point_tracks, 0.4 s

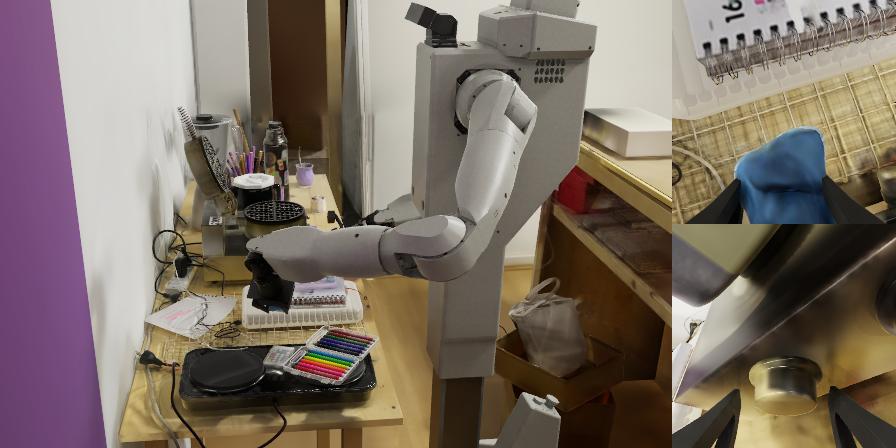R -48 85 2258, -87 41 -26, -6 44 89, 55. L -141 204 1780, 10 64 76, 98 8 -19, 44. Camera 912, 0 -94 -34
0: (354.3, 235.7, 2.290)
1: (320.8, 246.8, 2.225)
2: (319.7, 256.8, 2.292)
10: (268.9, 279.8, 1.689)
11: (290.2, 310.2, 1.774)
12: (264.7, 307.7, 1.786)

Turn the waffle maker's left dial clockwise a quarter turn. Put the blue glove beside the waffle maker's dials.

0: (355.0, 235.2, 2.291)
1: (321.5, 246.3, 2.226)
2: (320.4, 256.4, 2.294)
10: (268.9, 279.8, 1.689)
11: (287.3, 309.9, 1.776)
12: (267.5, 307.9, 1.785)
